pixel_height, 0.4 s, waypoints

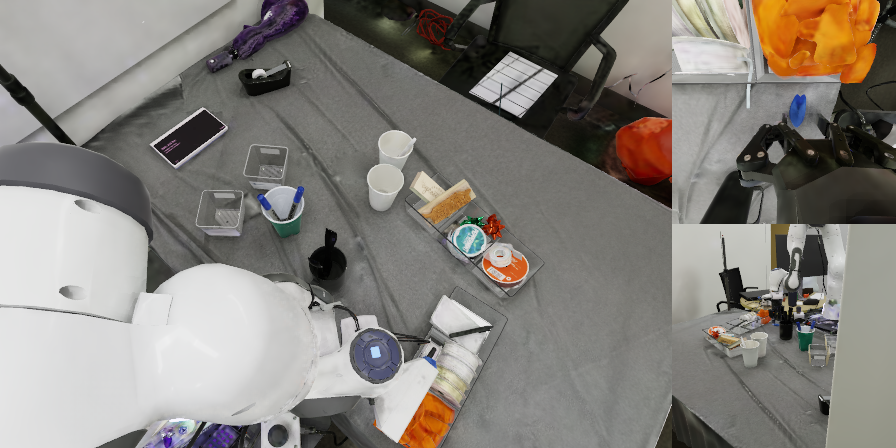R 48 860 76, 0 100 0, -62 0 -79, 54. Camera 894, 0 89 45, 100 0 0

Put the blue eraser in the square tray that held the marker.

R363382010500500500501
